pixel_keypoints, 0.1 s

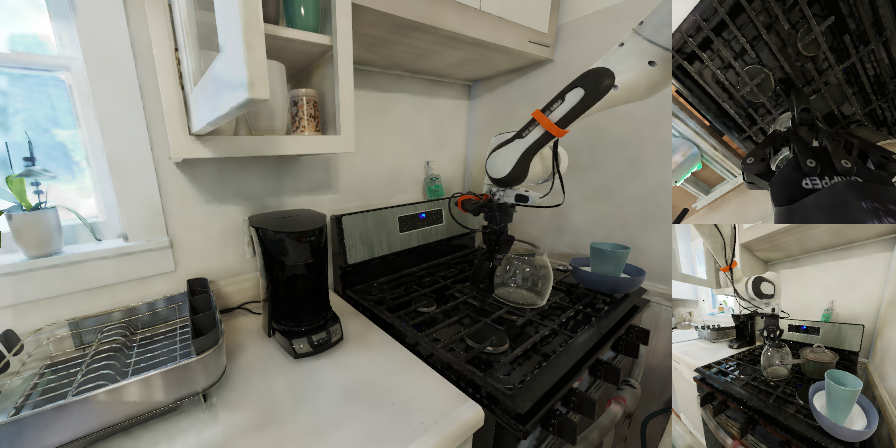R 456 102 780, 4 97 23, 8 -23 97, 29. Camera 453, -4 -97 -22

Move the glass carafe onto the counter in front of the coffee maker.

R658463483656527502652524466
